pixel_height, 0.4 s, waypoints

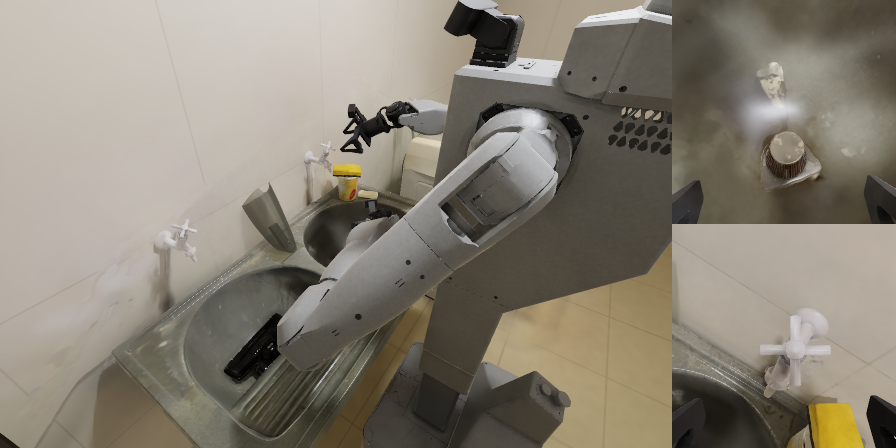R 31 435 1121, -81 51 28, 13 -31 94, 89. L 112 698 920, -11 71 69, 99 0 16, 89. Camera 753, 0 58 81, 100 0 0

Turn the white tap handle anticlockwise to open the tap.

R345140320500500500501 L368233056500500500499
